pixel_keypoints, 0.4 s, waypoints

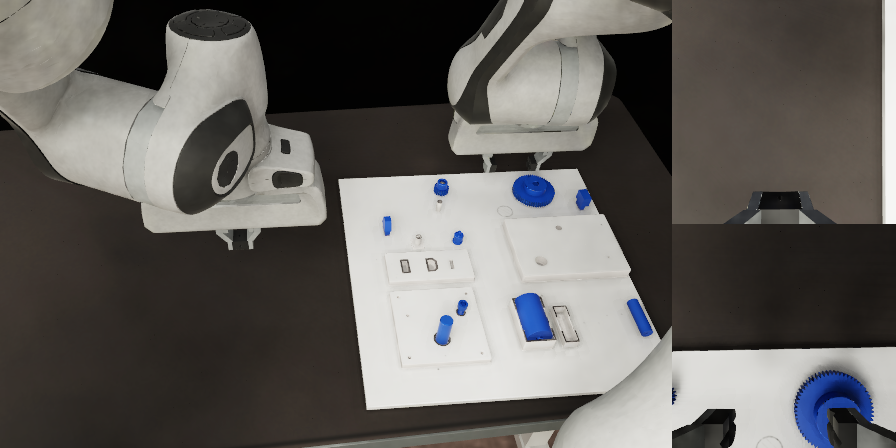R 262 -90 965, -2 66 75, 100 -4 6, 52. L -112 18 762, -2 67 74, 100 -5 7, 0. Camera 708, 2 -67 -74

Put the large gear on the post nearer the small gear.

R726320493679419492726416493 L395411500
